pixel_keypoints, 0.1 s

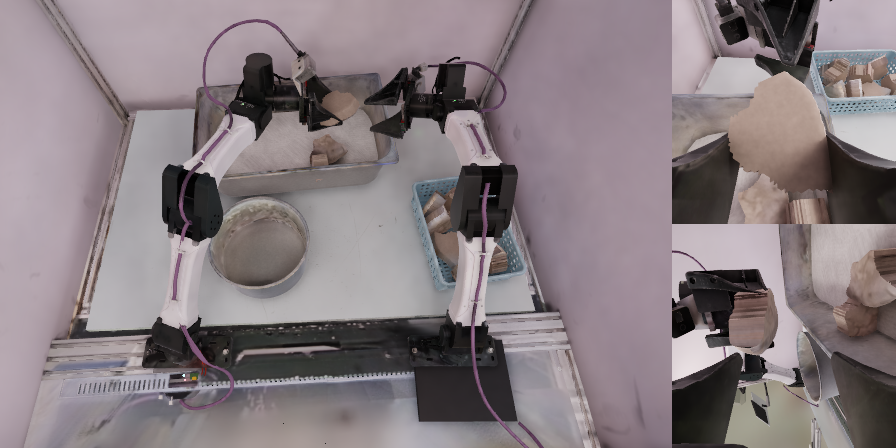R 90 -268 958, -93 -15 33, 21 50 84, 83. L 1 -275 943, 99 -4 10, 8 86 -50, 66. Camera 966, 1 -46 -89

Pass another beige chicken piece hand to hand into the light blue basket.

R585336488532305478537354489 L453336525504350531500317526
